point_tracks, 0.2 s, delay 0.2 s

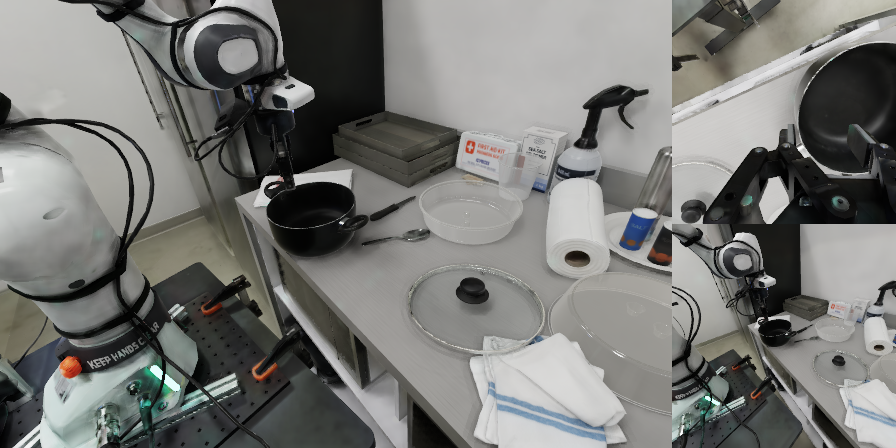R -101 -97 721, 12 79 60, -18 -58 80, 50. Camera 540, -12 -83 -55
0: (277.0, 126.2, 0.649)
1: (290.6, 187.5, 0.693)
2: (288.4, 172.3, 0.749)

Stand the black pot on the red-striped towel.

0: (294.3, 164.2, 0.703)
1: (302.6, 220.3, 0.740)
2: (305.1, 204.4, 0.799)
